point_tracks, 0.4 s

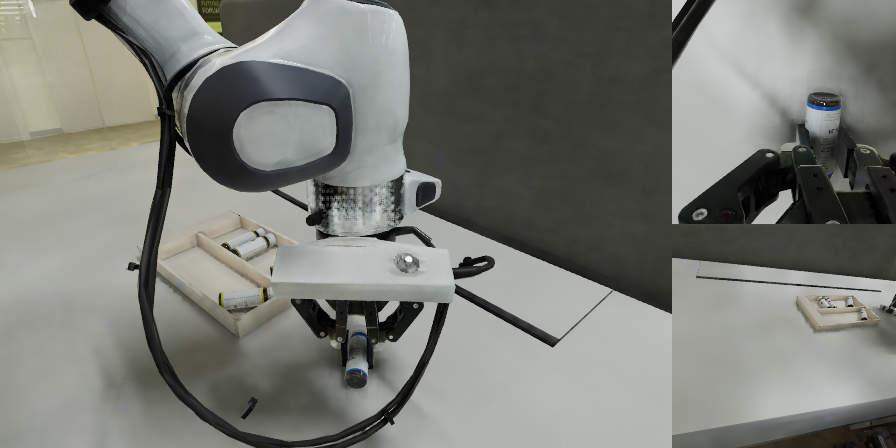R 24 145 461, 3 89 45, -99 -2 11, 23. Camera 356, -2 -89 -45
0: (356.5, 262.4, 0.407)
1: (377.4, 355.0, 0.459)
2: (338.5, 353.0, 0.464)

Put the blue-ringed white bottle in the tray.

0: (300.6, 199.5, 0.418)
1: (315.4, 298.5, 0.468)
2: (299.3, 294.4, 0.476)
